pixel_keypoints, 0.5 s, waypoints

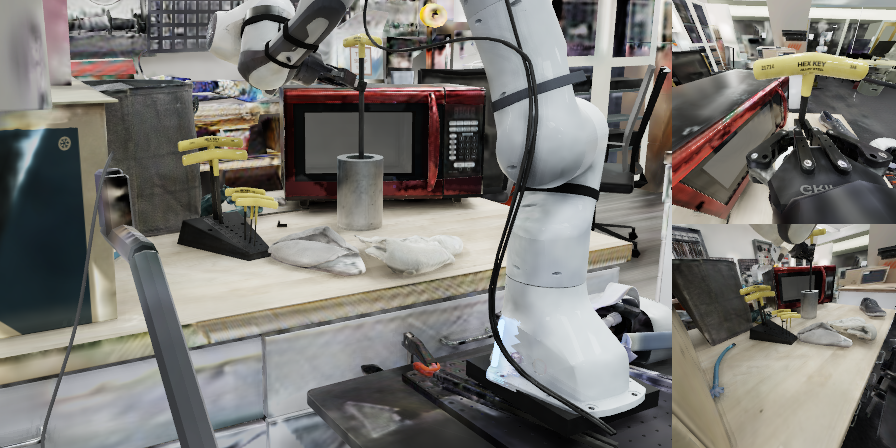R 48 -294 1568, 82 19 53, 50 19 -84, 12. Camera 415, 0 -97 -25

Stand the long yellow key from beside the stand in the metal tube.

R483318517526349512531351519
